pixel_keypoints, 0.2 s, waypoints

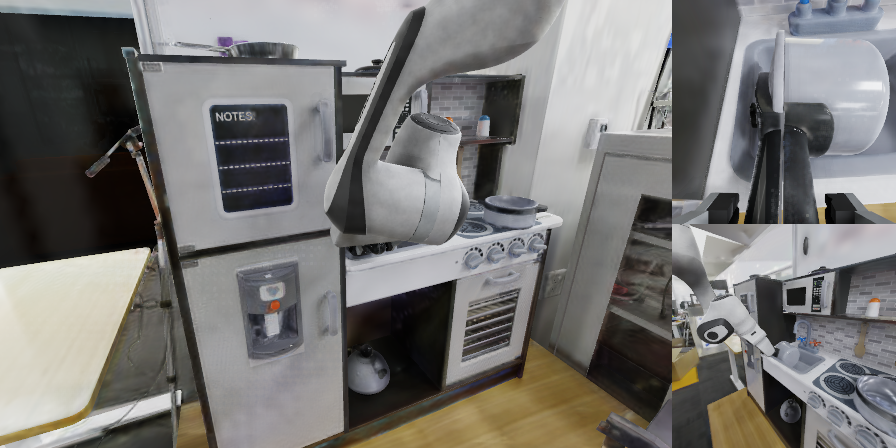R 79 46 645, -19 64 74, 95 -8 31, 48. Camera 290, -3 -94 -33

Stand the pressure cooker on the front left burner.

R559471496522536495555530498
